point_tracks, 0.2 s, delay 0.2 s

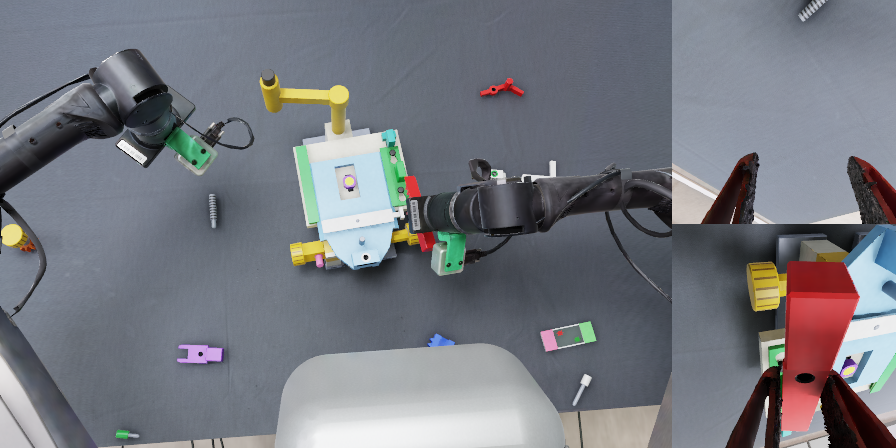R 131 -20 911, -33 1 94, -94 11 -33, 19. L -257 -128 870, -15 9 98, -59 79 -16, 51. Camera 1035, 0 -26 -97
0: (461.4, 208.3, 0.797)
1: (431.4, 209.5, 0.917)
2: (409.2, 212.2, 0.904)
10: (148.6, 115.5, 0.752)
11: (147.0, 156.2, 0.865)
12: (177.3, 119.7, 0.876)

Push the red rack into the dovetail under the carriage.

0: (406.3, 276.7, 0.769)
1: (369.3, 273.5, 0.881)
2: (357.8, 277.1, 0.873)
10: (148.6, 115.5, 0.752)
11: (147.1, 156.0, 0.865)
12: (177.2, 119.9, 0.876)
